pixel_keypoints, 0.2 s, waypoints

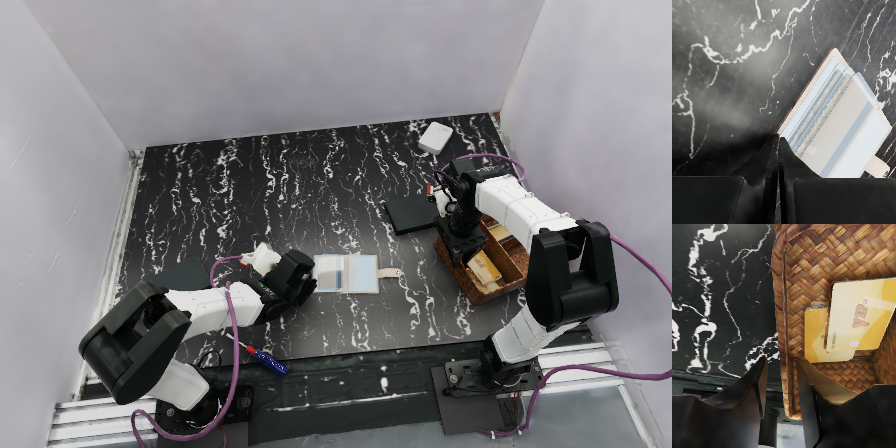R 282 79 902, 0 51 86, 92 -33 20, 23. L -63 142 946, 13 -14 98, 60 -78 -19, 0. Camera 891, -2 -54 -84

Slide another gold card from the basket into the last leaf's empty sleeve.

R637513506617552509625548504 L463613506476586506471595505
